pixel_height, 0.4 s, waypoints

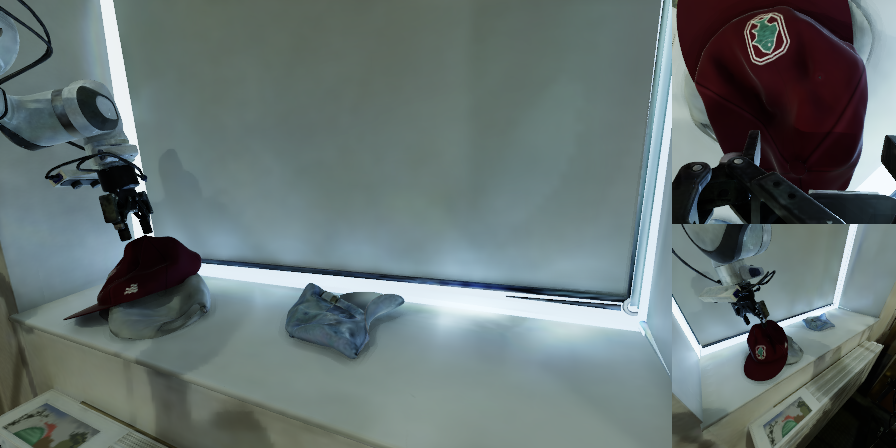R -466 180 807, 19 98 -9, 0 9 100, 88. Camera 338, -1 21 98, 100 6 0

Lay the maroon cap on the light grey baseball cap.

R125209229501500500500
